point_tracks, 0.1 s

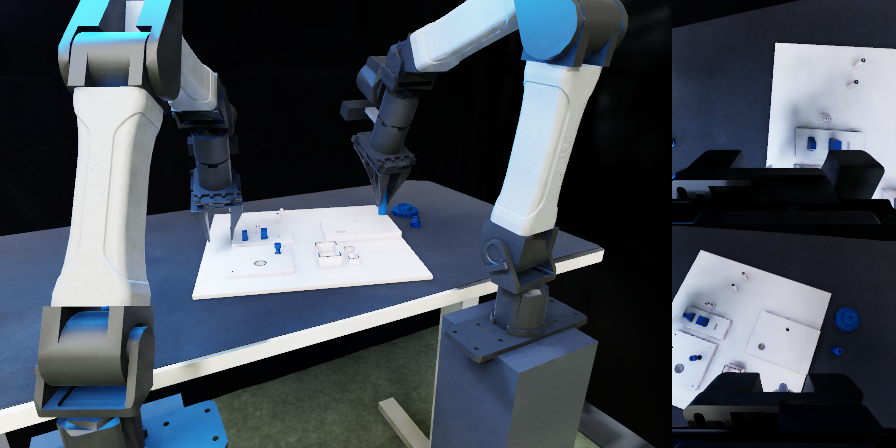R 87 -46 822, -21 70 68, 88 -17 44, 13. L -212 20 817, -9 73 68, 97 -7 22, 37. Camera 344, -1 -94 -35
0: (403.6, 145.7, 0.740)
1: (375.9, 200.4, 0.815)
2: (390.7, 197.8, 0.829)
10: (214.2, 182.6, 0.736)
11: (236.0, 233.5, 0.823)
12: (203.9, 236.0, 0.811)

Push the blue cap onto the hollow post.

0: (381.7, 150.7, 0.731)
1: (358.9, 208.4, 0.801)
2: (367.8, 206.4, 0.811)
10: (185.1, 165.4, 0.717)
11: (210.5, 212.5, 0.816)
12: (177.2, 215.7, 0.802)
